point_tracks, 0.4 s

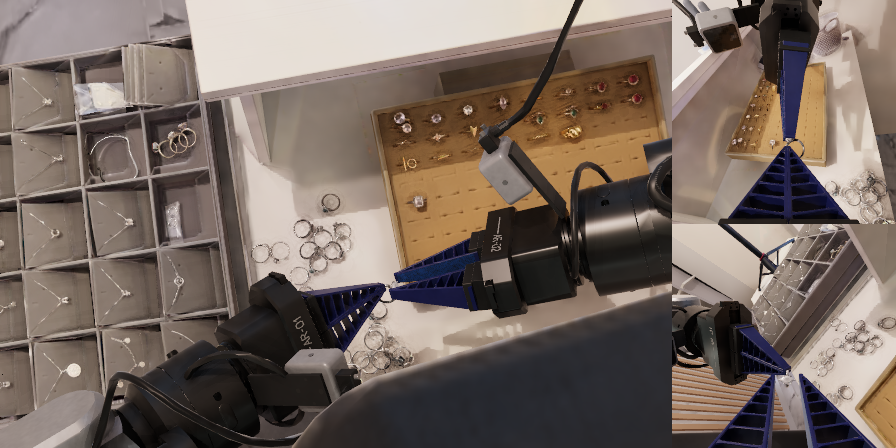R 59 52 740, -93 17 33, 22 -46 86, 26. L 35 60 743, 79 -44 42, 34 89 29, 2. Camera 875, 0 -23 -97
0: (539.1, 261.9, 0.700)
1: (398.2, 296.3, 0.721)
2: (406.2, 269.5, 0.760)
10: (263.6, 360.4, 0.693)
11: (379.7, 302.2, 0.746)
12: (371.6, 280.8, 0.740)

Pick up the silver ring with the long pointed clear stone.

0: (539.4, 262.3, 0.700)
1: (400.9, 289.0, 0.731)
2: (404.4, 277.2, 0.749)
10: (263.5, 360.3, 0.693)
11: (379.4, 301.4, 0.746)
12: (372.0, 281.8, 0.740)
